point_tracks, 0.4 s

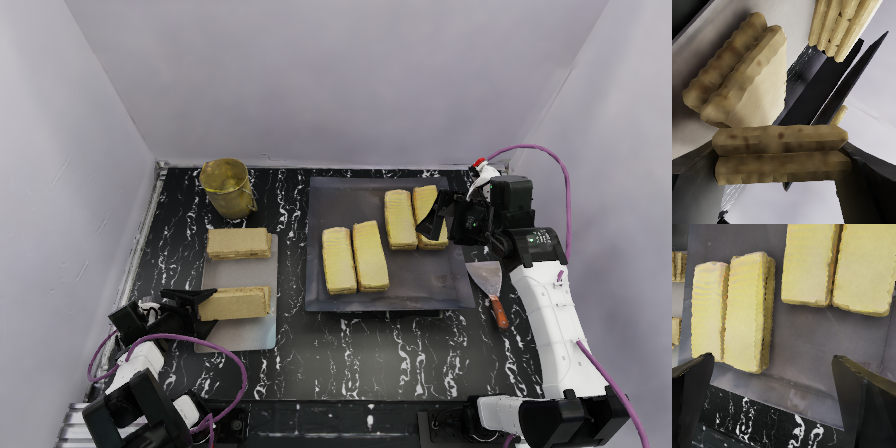R 221 7 828, -38 -23 89, 91 10 41, 88. L -305 197 948, 37 -36 85, -3 -92 -38, 71. Camera 985, 3 -53 -85
0: (480.0, 243.0, 0.720)
1: (418.9, 224.9, 0.805)
2: (459.4, 229.7, 0.850)
10: (175.5, 334.4, 0.845)
11: (208.3, 288.7, 0.931)
12: (213.8, 320.0, 0.965)

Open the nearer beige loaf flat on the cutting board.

0: (480.0, 243.0, 0.720)
1: (418.9, 224.9, 0.805)
2: (459.4, 229.6, 0.850)
10: (174.8, 338.1, 0.852)
11: (204.0, 287.0, 0.918)
12: (210.5, 312.2, 0.970)
